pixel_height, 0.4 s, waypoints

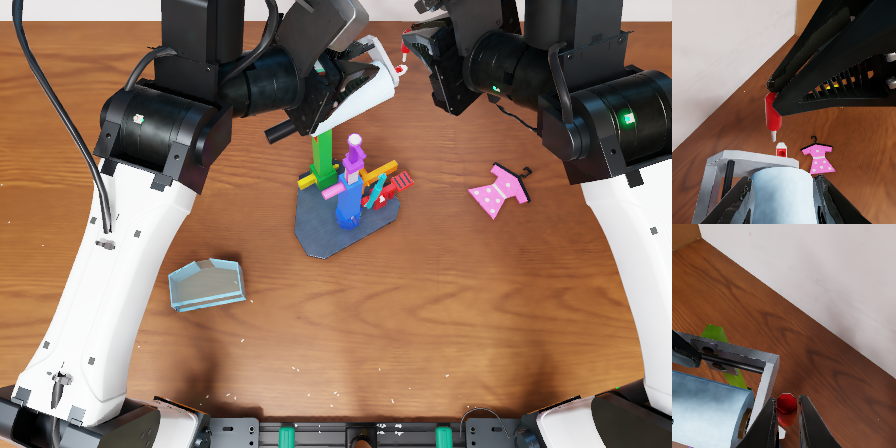R 83 487 376, -59 50 63, 71 -4 70, 9. L 24 490 348, 80 40 45, 50 -1 -87, 27. Camera 909, 0 94 33, 100 0 0

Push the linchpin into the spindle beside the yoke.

R414042432502499504491 L361063419500500500499
